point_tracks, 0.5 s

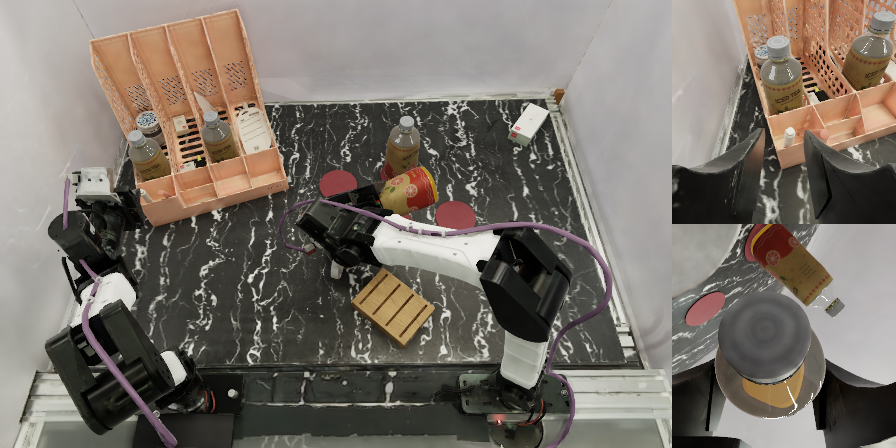R 91 -42 923, 22 -41 89, -38 -87 -31, 68. L -412 -64 924, -3 -82 57, 100 -1 4, 34. Camera 938, -3 -51 -86
0: (373.7, 227.8, 0.817)
1: (390.4, 222.2, 0.937)
2: (374.6, 182.2, 0.910)
10: (111.2, 243.3, 0.856)
11: (140.2, 191.5, 0.925)
12: (112.0, 191.6, 0.923)

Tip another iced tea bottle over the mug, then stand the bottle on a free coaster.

0: (373.5, 227.9, 0.817)
1: (386.5, 213.2, 0.931)
2: (378.2, 192.0, 0.917)
